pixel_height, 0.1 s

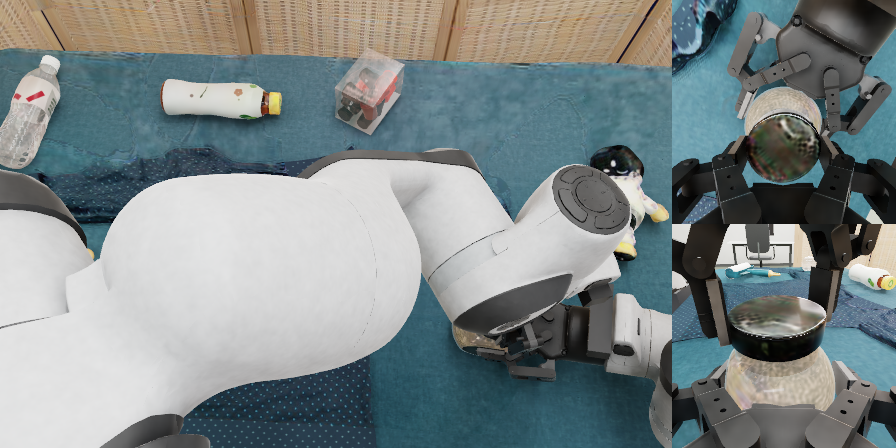R 216 816 233, -92 31 23, 24 0 97, 80. L 214 760 228, 0 100 0, 22 0 -98, 61. Camera 867, 0 90 43, 100 0 0

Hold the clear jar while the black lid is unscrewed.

R487322051500500500460 L497310116500493500460
